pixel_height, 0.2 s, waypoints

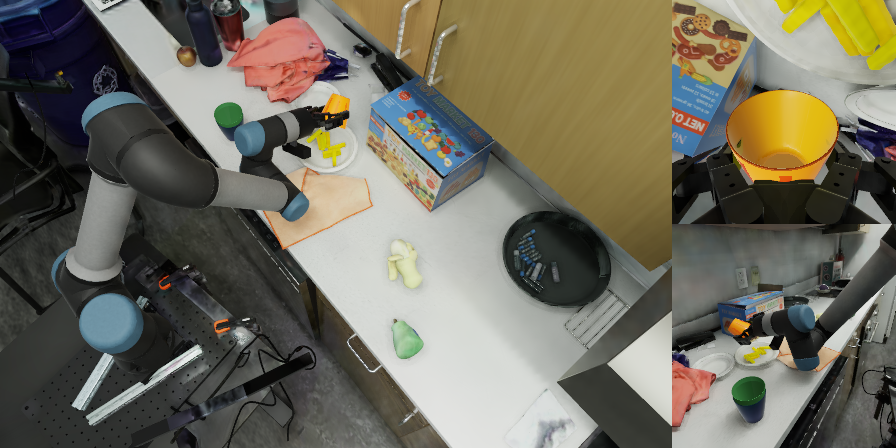R 2 1013 847, 73 35 59, -68 41 61, 67. Camera 1120, 0 89 45, 100 0 0

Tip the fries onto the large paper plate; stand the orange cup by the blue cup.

R336112106452478462460
